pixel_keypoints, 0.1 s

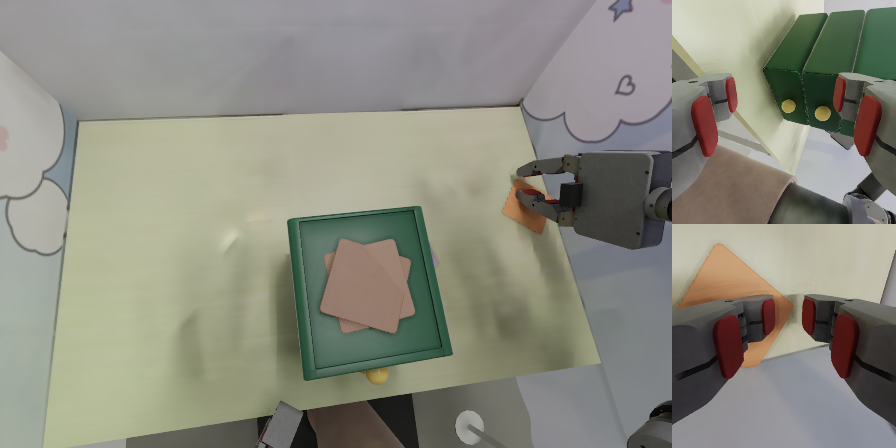R 420 -89 715, -16 -22 96, -6 -97 -24, 37. L -80 290 471, 36 -64 68, 30 -61 -73, 106. Camera 629, 12 -27 -95

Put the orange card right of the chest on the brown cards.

R734451501686463502688420500 L401903501455786507440807498
